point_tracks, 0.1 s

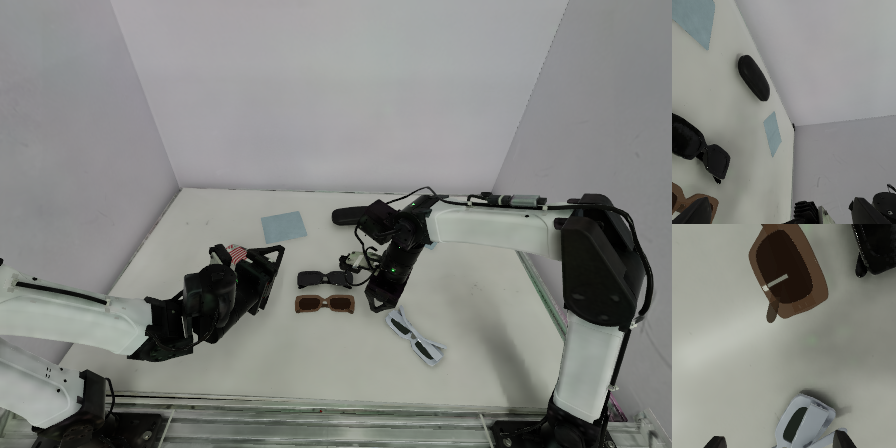R 96 163 705, -20 73 66, 44 -53 72, 53. L -127 84 657, 41 -42 81, 34 -75 -57, 76. Camera 679, 1 -76 -66
0: (397.6, 263.1, 0.626)
1: (373.7, 310.7, 0.678)
2: (385.3, 287.2, 0.731)
10: (234.4, 301.1, 0.560)
11: (279.4, 248.4, 0.630)
12: (268.4, 280.2, 0.684)

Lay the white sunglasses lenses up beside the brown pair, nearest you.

0: (419.2, 260.6, 0.604)
1: (394.2, 309.2, 0.659)
2: (410.9, 290.8, 0.702)
10: (234.5, 301.1, 0.560)
11: (279.4, 248.3, 0.630)
12: (268.4, 280.2, 0.684)
